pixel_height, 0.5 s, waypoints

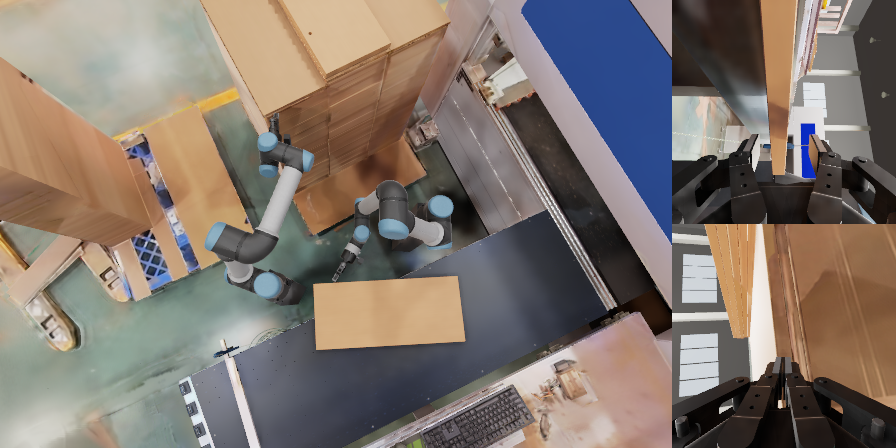R -265 1519 799, 4 26 97, 0 97 -26, 1. L -4 1926 115, -52 -1 -85, 1 -100 1, 45. Camera 1941, 0 98 20, 100 0 0

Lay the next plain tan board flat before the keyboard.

R275116422500500500499 L336275031500499499501
